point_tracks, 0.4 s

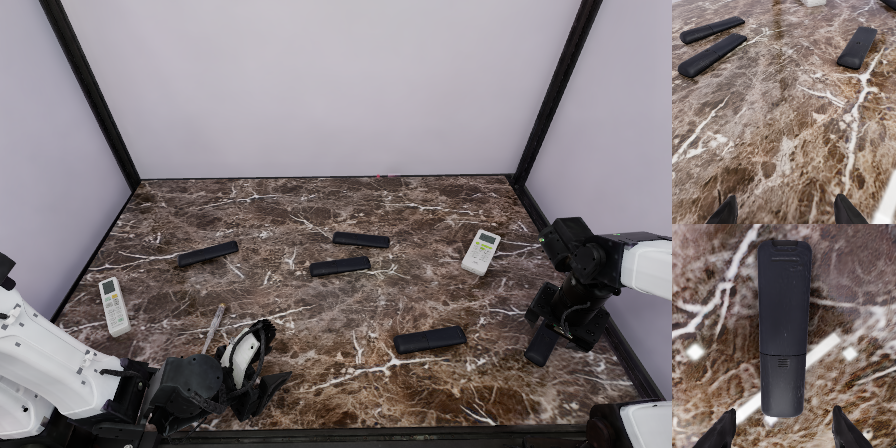R 389 196 670, 13 63 76, 75 44 -49, 57. L -103 239 636, 67 -7 74, 65 52 -55, 58. Camera 663, -1 -74 -68
0: (576.3, 301.3, 0.579)
1: (530.4, 320.9, 0.689)
2: (574.5, 345.8, 0.652)
10: (210.6, 392.3, 0.547)
11: (288.7, 381.2, 0.614)
12: (263.0, 348.1, 0.657)

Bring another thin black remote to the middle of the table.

0: (575.3, 301.2, 0.582)
1: (532.0, 317.7, 0.695)
2: (576.1, 343.4, 0.656)
10: (210.8, 392.7, 0.547)
11: (288.9, 381.5, 0.614)
12: (262.9, 348.2, 0.657)
